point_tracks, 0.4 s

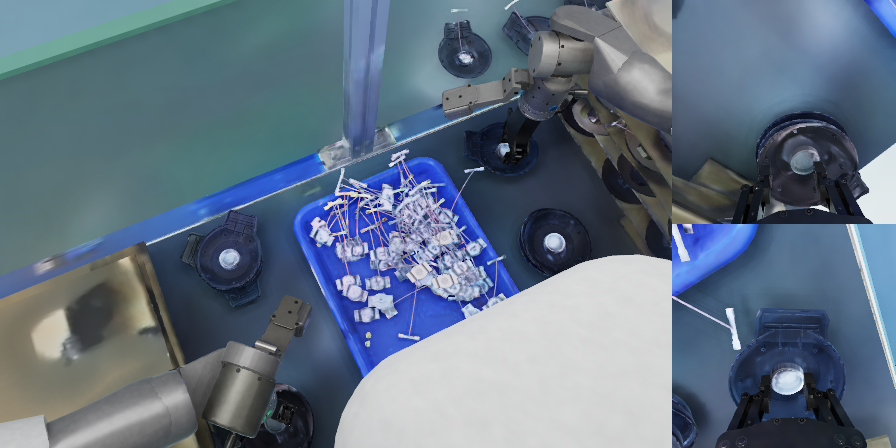R 298 -131 964, -1 36 93, 2 -93 36, 31. L -98 259 785, 0 37 93, 94 32 -13, 41. Camera 895, 0 -36 -93
0: (530.3, 111.3, 0.852)
1: (508.6, 162.1, 0.955)
2: (505.9, 136.0, 0.973)
10: (255.4, 400.4, 0.673)
11: (286.6, 414.9, 0.781)
12: (247.2, 399.3, 0.788)

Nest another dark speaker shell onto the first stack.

0: (553.7, 130.4, 0.808)
1: (534.9, 174.9, 0.915)
2: (519.3, 160.8, 0.924)
10: (235.7, 329.6, 0.700)
11: (269.3, 350.8, 0.808)
12: (230.6, 338.7, 0.815)
